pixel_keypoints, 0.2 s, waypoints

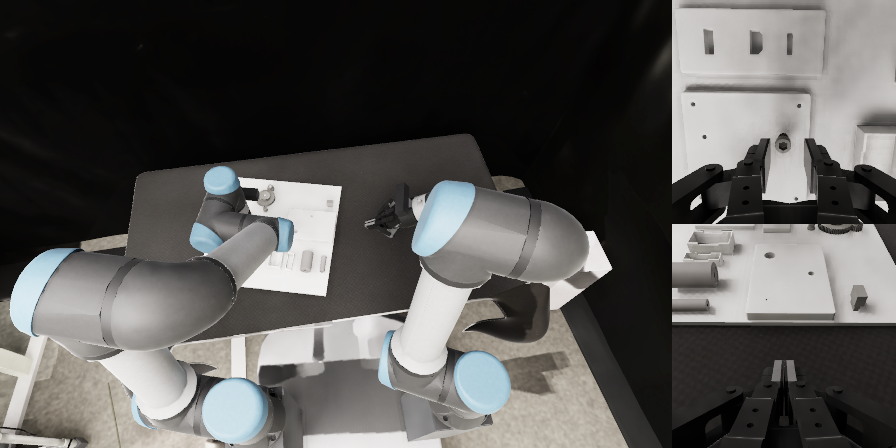R 105 0 1182, -77 24 59, 12 -85 50, 1. L -258 47 1170, 2 52 86, 99 8 -8, 25. Camera 1085, -2 -51 -86

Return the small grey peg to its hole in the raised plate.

R571484500535503502536498498 L402492502418525502406523501
